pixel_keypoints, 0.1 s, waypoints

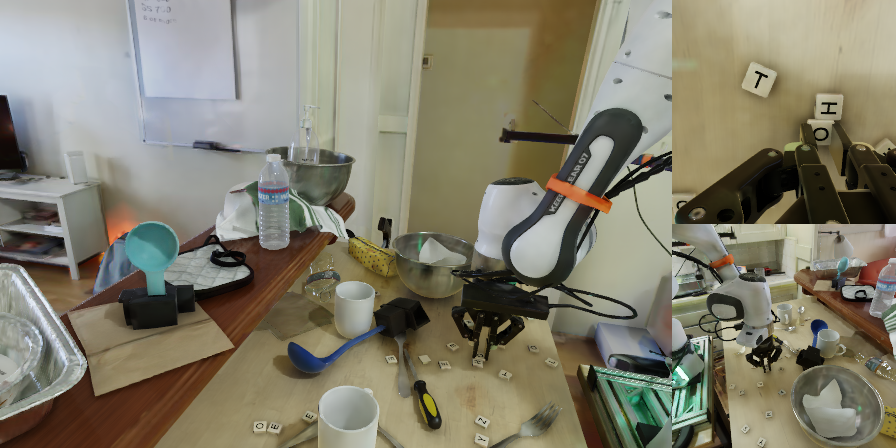R 285 251 826, -4 94 35, -96 -13 24, 18. Camera 527, 4 -94 -35

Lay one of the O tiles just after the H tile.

R651610503648692505634687502
